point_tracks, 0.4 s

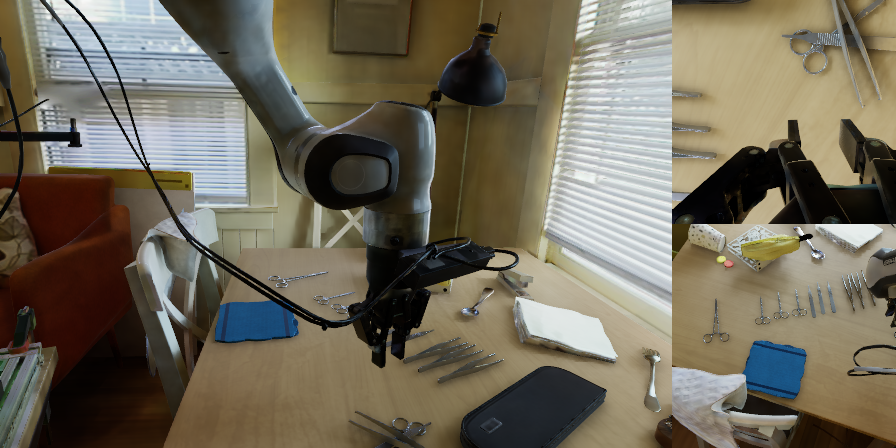R 76 187 605, -2 97 25, -81 13 -58, 31. Camera 432, 3 -96 -27
0: (393.1, 275.6, 0.575)
1: (401.1, 347.8, 0.620)
2: (375.4, 358.6, 0.590)

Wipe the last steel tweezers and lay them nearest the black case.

0: (392.3, 278.5, 0.531)
1: (397.3, 353.3, 0.582)
2: (376.5, 369.7, 0.544)
